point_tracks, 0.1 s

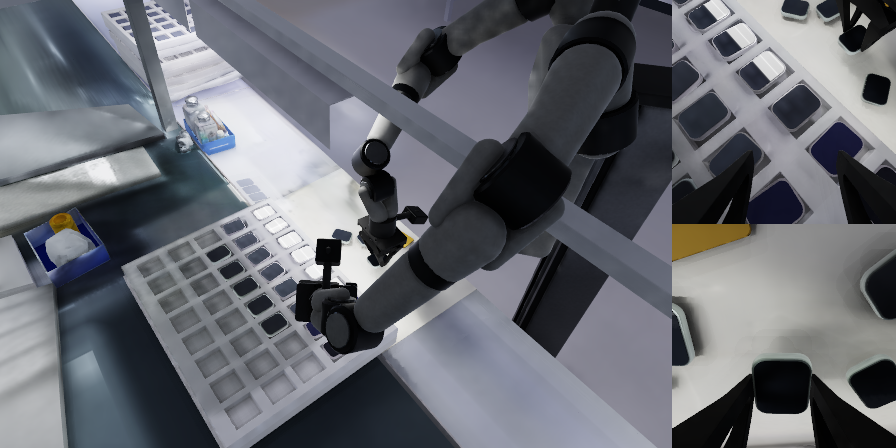R 98 74 1082, 0 70 71, 49 62 -61, 36. L -12 132 889, 5 -2 100, 100 5 -5, 55. Camera 846, 0 -70 -71
0: (383.0, 219.2, 0.996)
1: (372.4, 248.6, 1.099)
2: (386.1, 265.0, 1.065)
10: (324.7, 307.4, 0.769)
11: (349.7, 296.2, 0.887)
12: (309.4, 293.8, 0.891)

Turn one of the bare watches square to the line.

0: (382.7, 220.5, 0.996)
1: (372.1, 251.3, 1.096)
2: (385.9, 264.9, 1.067)
10: (324.6, 307.4, 0.769)
11: (349.4, 296.1, 0.887)
12: (309.6, 293.8, 0.891)
